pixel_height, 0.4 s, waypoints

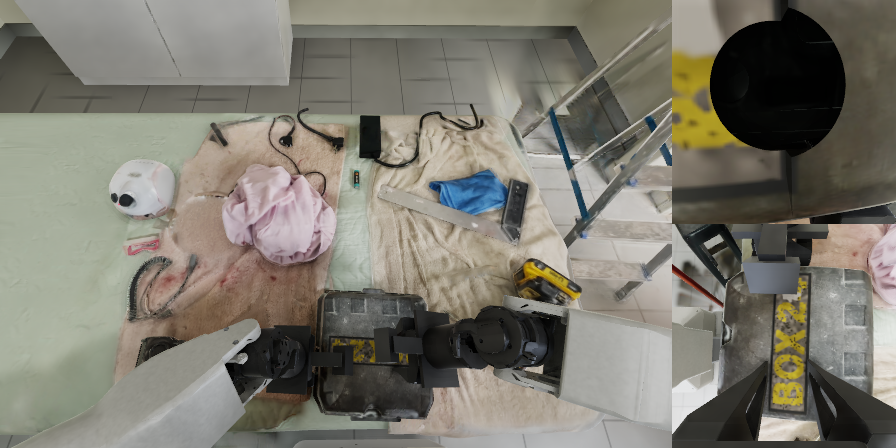R 106 578 58, -48 88 0, -1 -1 100, 45. L -50 660 52, 24 97 2, -4 3 -100, 34. Camera 678, 1 89 46, 100 -1 0

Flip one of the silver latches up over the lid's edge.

R405358074499502493501 L304361025500500505515
